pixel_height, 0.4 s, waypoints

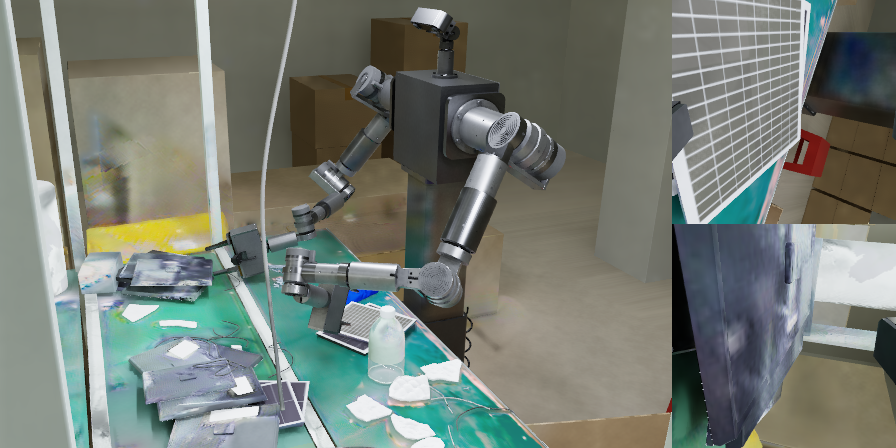R -376 865 2042, -96 23 -15, -22 -97 -8, 80. L 37 837 1672, 43 51 74, 25 -86 44, 80. Camera 944, 0 34 94, 100 0 0

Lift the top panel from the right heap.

R203262076500500500501 L350307107500500500501
